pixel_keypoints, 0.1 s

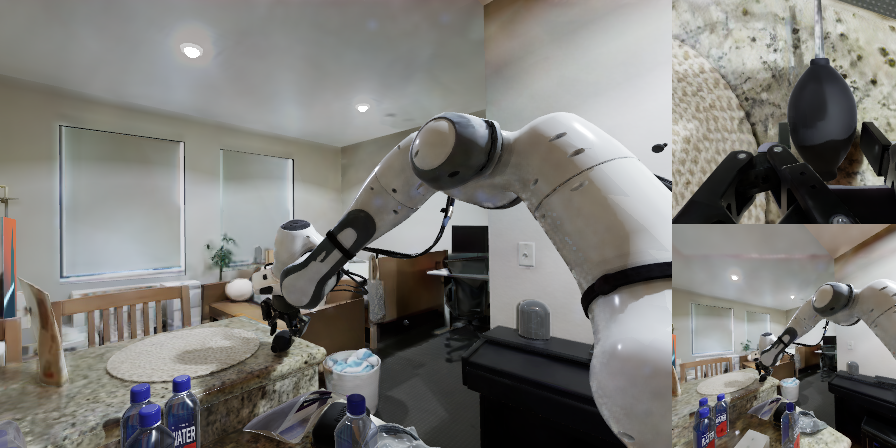R -146 305 891, -16 89 43, 89 32 -33, 55. Camera 458, -1 -100 1

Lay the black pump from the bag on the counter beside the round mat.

R453604487433645494465670482
